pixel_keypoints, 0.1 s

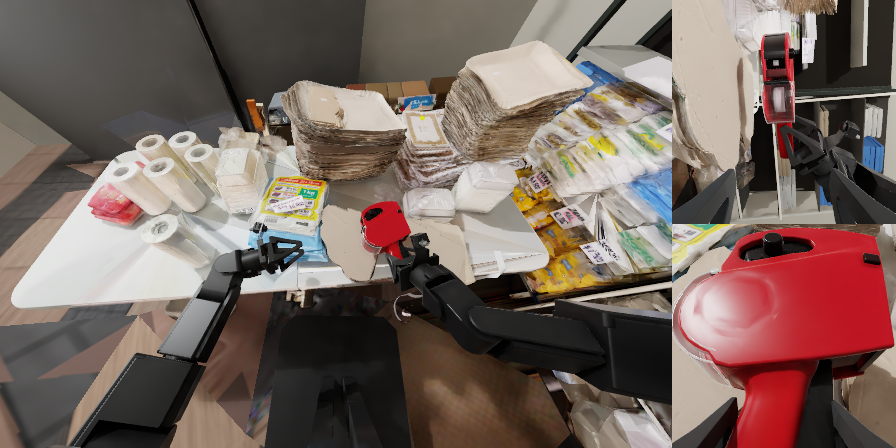R 165 81 505, -29 -36 88, 94 -29 19, 52. L -99 66 500, 95 -25 21, 7 -47 -88, 56. Base. Camera 652, 1 -51 -86

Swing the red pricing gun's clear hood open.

R585582508547546509556539496 L425553521468525504471543515 B500500500
